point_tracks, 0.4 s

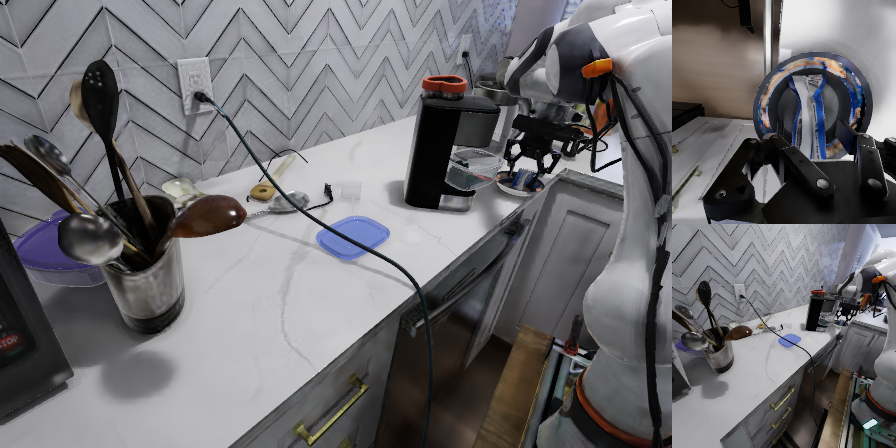R 522 -129 1077, -13 86 50, -79 -40 47, 64. Camera 469, 6 -84 -53
0: (538.8, 136.8, 1.017)
1: (537.2, 183.4, 1.057)
2: (506.9, 173.2, 1.096)

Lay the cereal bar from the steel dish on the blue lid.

0: (539.3, 138.6, 1.016)
1: (530.0, 182.3, 1.068)
2: (514.3, 176.8, 1.089)
